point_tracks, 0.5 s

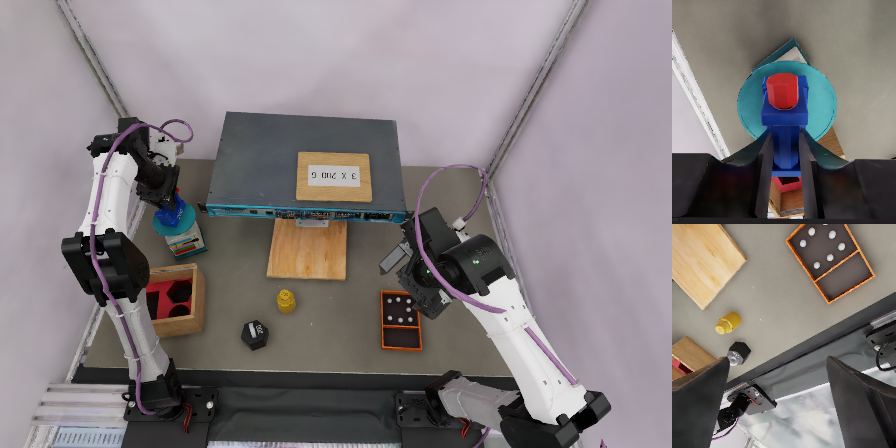R 134 125 752, -5 18 98, 69 72 -9, 88. L -435 -51 966, 4 27 96, 99 15 -8, 22. Camera 964, 3 -57 -82
0: (418.9, 285.3, 0.634)
1: (384.0, 266.6, 0.757)
2: (421.7, 306.1, 0.747)
10: (142.8, 187.6, 0.850)
11: (175.5, 205.6, 0.964)
12: (160.1, 203.2, 0.967)

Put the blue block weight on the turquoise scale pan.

0: (418.9, 285.3, 0.634)
1: (384.1, 266.6, 0.757)
2: (421.6, 306.1, 0.747)
10: (142.9, 187.4, 0.849)
11: (181.8, 206.2, 0.962)
12: (153.8, 202.1, 0.968)
